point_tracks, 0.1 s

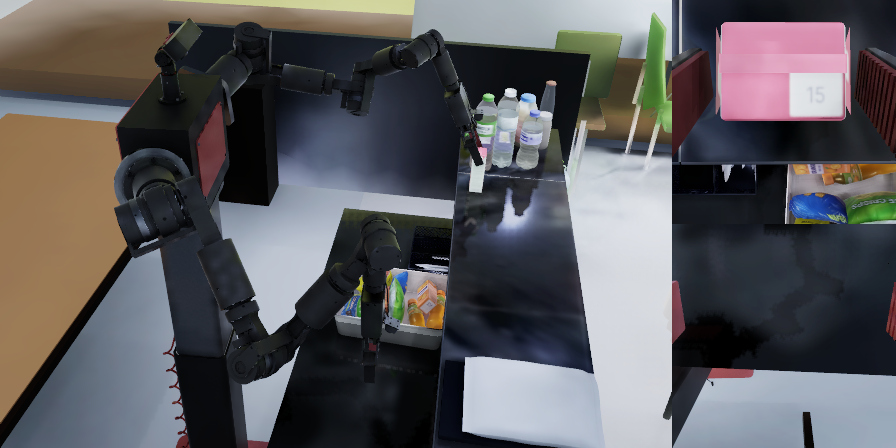R 76 304 1565, 1 82 57, -14 56 -81, 86. L 402 -191 2049, 42 79 45, -18 55 -81, 64. Camera 1513, 0 -83 -56
0: (372.8, 323.9, 1.496)
1: (374.0, 348.3, 1.607)
2: (369.0, 383.9, 1.522)
10: (464.8, 119.4, 1.995)
11: (478.8, 163.3, 2.014)
12: (479.5, 149.1, 2.083)

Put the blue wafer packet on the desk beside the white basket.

0: (372.8, 323.9, 1.496)
1: (374.0, 348.2, 1.608)
2: (369.0, 383.8, 1.522)
10: (465.3, 115.6, 1.988)
11: (479.3, 159.8, 2.007)
12: (480.0, 145.4, 2.077)
